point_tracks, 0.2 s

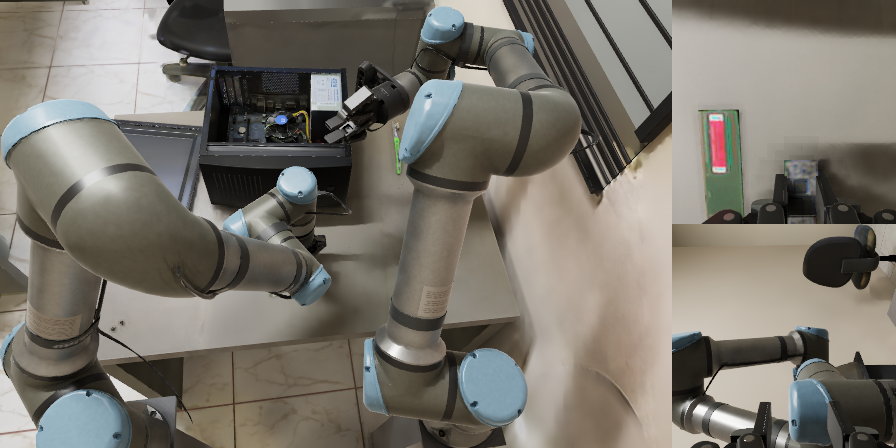R -9 -184 942, -79 50 -35, -7 49 87, 40. L -94 83 1151, -6 50 87, 99 -7 11, 21. Camera 1079, 6 -49 -87
0: (377.5, 106.8, 0.984)
1: (332.6, 121.5, 0.916)
2: (330.8, 141.6, 0.969)
10: (297.1, 234.4, 1.048)
11: (306.0, 257.3, 1.154)
12: (289.1, 258.6, 1.149)

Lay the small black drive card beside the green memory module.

0: (377.6, 106.8, 0.984)
1: (332.6, 121.3, 0.916)
2: (330.8, 141.6, 0.969)
10: (297.3, 236.7, 1.057)
11: (301.6, 259.5, 1.162)
12: (293.5, 260.1, 1.159)
